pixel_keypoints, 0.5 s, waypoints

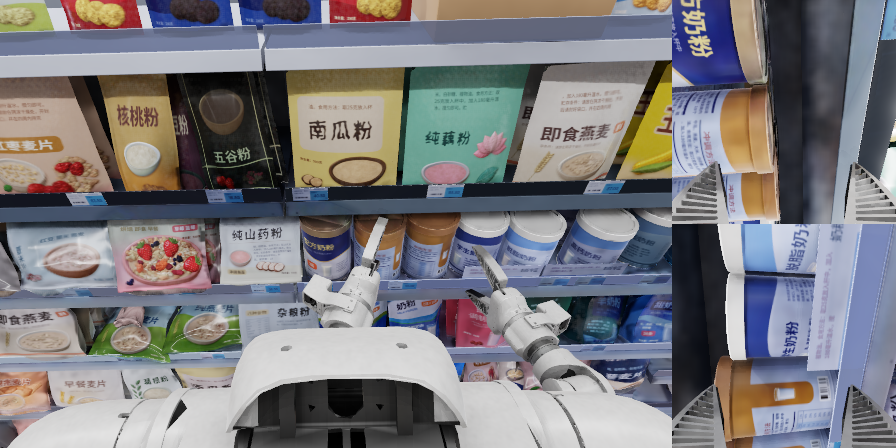R 324 111 904, -21 -50 84, 6 85 52, 119. L 93 42 843, 35 -62 70, 4 -73 -68, 119. Camera 795, -2 -76 -65

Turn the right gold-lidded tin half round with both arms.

R666622500641534500634604500 L548619568569536588561605557
